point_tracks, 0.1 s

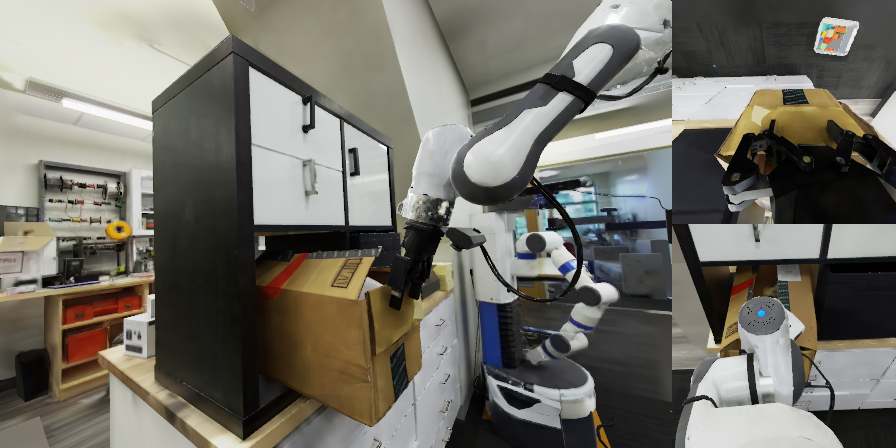R 138 161 522, -19 97 13, -62 -2 -78, 88. Camera 356, -5 -100 6
0: (418.3, 246.5, 0.506)
1: (414.5, 298.0, 0.565)
2: (392.2, 310.2, 0.480)

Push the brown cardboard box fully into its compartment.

0: (398.7, 250.0, 0.524)
1: (395.7, 299.0, 0.585)
2: (372.1, 311.3, 0.499)
